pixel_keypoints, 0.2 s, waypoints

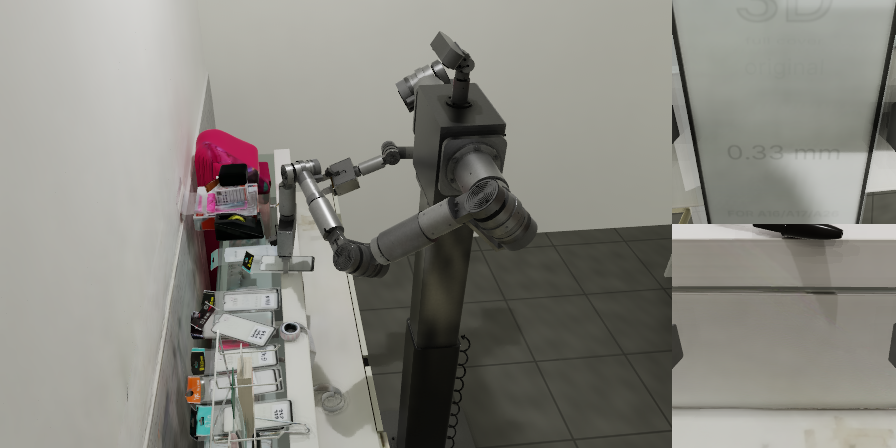R -76 -128 2305, -92 37 12, -12 -57 81, 80. L -147 109 1926, -4 82 57, 2 -57 82, 80. Camera 1407, 0 -83 -56

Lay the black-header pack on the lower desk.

R510429500480459500478437500 L452505500453539500450569500
